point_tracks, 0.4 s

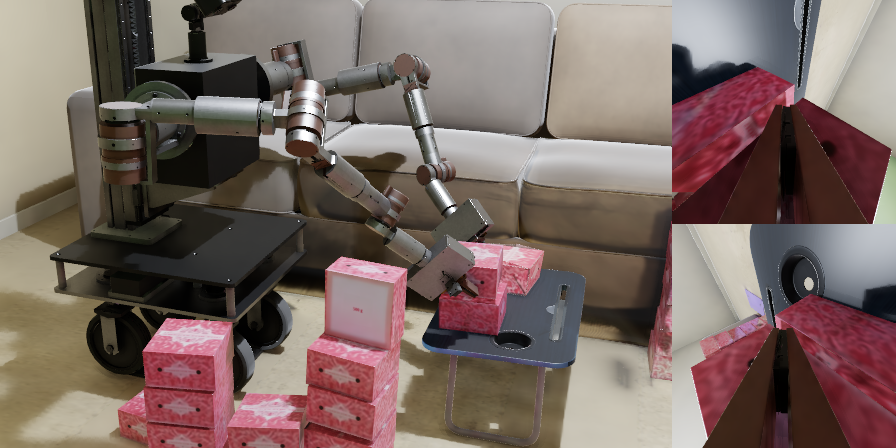R 313 152 1833, 79 51 35, -62 61 49, 0. L 369 94 1993, 47 79 -40, 62 -62 -49, 0. Camera 1142, 0 -94 -34
0: (433.2, 264.5, 1.792)
1: (475.1, 287.8, 1.828)
2: (469.0, 292.8, 1.838)
10: (458.3, 223.7, 2.041)
11: (486.7, 259.1, 1.988)
12: (481.0, 263.9, 1.998)

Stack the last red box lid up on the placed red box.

0: (436.0, 264.7, 1.792)
1: (477.6, 288.2, 1.829)
2: (471.5, 293.2, 1.839)
10: (460.4, 224.3, 2.038)
11: (488.9, 259.8, 1.985)
12: (483.3, 264.6, 1.995)
